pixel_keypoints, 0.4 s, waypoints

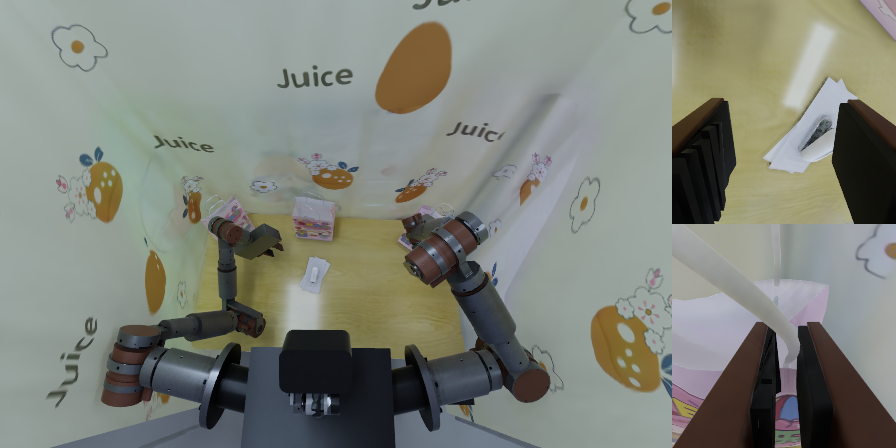R 379 11 1160, 51 -17 84, 75 57 -33, 7. L -226 98 1255, 47 33 82, 82 -51 -27, 37. Camera 1309, 1 -40 -92

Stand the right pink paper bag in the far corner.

R600517506607505504610508507 L419525500445534501435543499
